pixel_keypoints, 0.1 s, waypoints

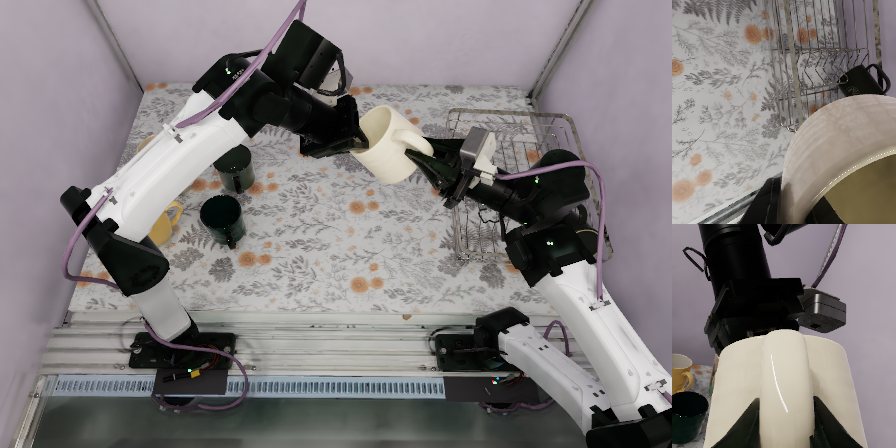R 119 -111 599, -87 -48 11, 49 -87 10, 16. L 39 -133 667, 64 14 75, 76 -17 -62, 10. Camera 846, 1 -50 -87

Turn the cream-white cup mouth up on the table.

R642463570568425530590373554 L484322455531362484520364472
